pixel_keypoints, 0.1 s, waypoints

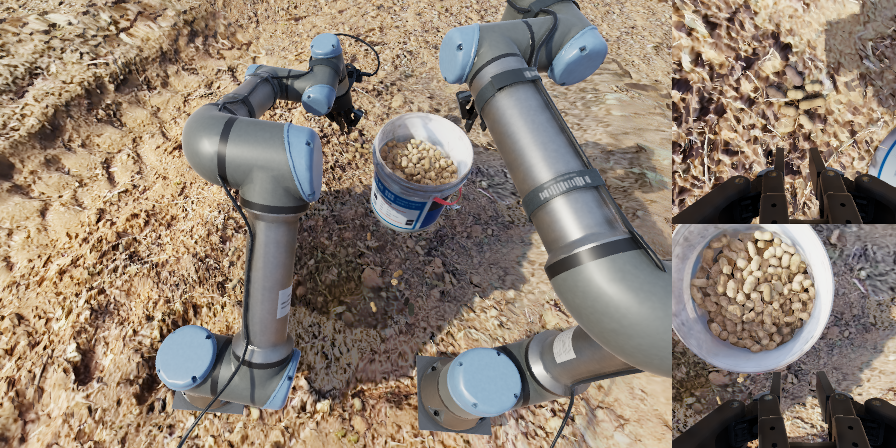R 308 -217 834, -2 50 87, 99 -8 7, 30. L 32 -302 1199, 19 43 88, 90 29 -33, 21. Camera 1017, 2 -50 -86

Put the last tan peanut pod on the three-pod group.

R660286500629354500648352499 L503316498518359497503355499
